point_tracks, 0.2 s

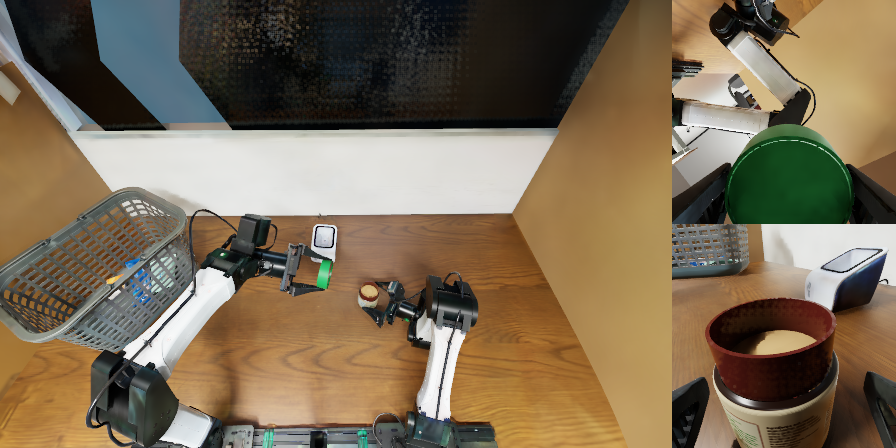R 118 237 948, -88 -30 37, 47 -66 59, 97. L -32 115 675, 96 22 20, 21 -98 4, 66. Camera 916, 0 -64 -77
0: (407.9, 311.8, 0.903)
1: (364.7, 311.6, 0.914)
2: (379.0, 282.8, 0.982)
10: (270.4, 263.7, 0.652)
11: (326.1, 255.2, 0.677)
12: (318.1, 291.8, 0.674)

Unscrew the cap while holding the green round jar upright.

0: (411.8, 312.9, 0.894)
1: (368.1, 312.6, 0.905)
2: (382.5, 283.8, 0.975)
10: (270.4, 263.7, 0.652)
11: (325.6, 257.5, 0.677)
12: (318.6, 289.5, 0.674)
